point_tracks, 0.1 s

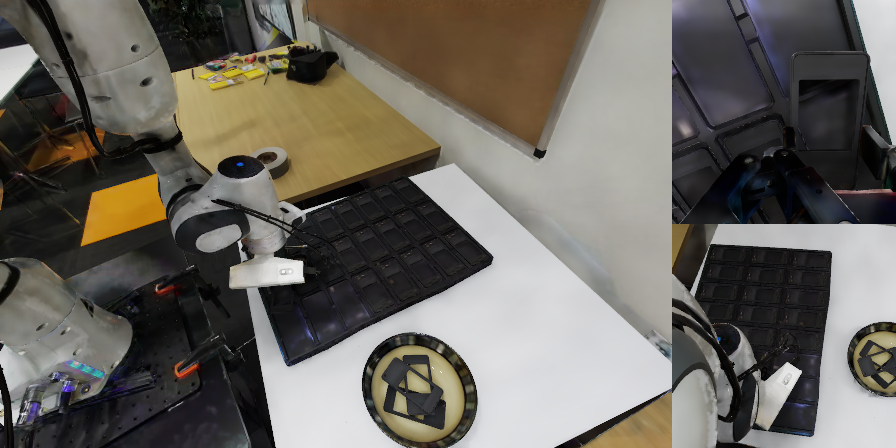R -125 146 758, 8 69 72, -100 10 1, 51. Camera 696, -10 -69 -71
0: (270.8, 254.4, 0.671)
1: (297.5, 285.1, 0.757)
2: (267.1, 288.0, 0.758)

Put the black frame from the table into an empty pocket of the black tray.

0: (265.1, 249.2, 0.682)
1: (289.0, 278.7, 0.770)
2: (265.7, 284.5, 0.765)
